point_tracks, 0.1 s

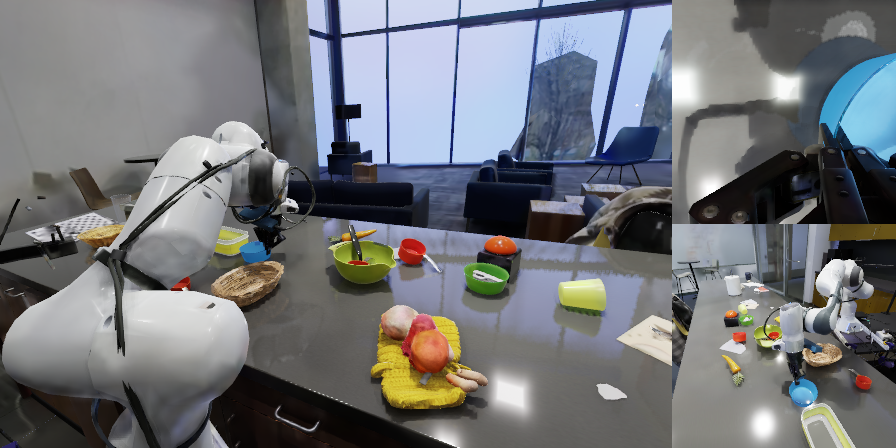R -250 99 1186, -18 88 43, -87 -35 35, 3. Camera 504, -6 -94 -33
0: (270.7, 222.0, 1.134)
1: (270.1, 252.3, 1.182)
2: (265.1, 250.0, 1.190)

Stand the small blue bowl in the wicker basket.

0: (269.8, 215.5, 1.126)
1: (268.9, 246.2, 1.174)
2: (264.5, 244.1, 1.181)
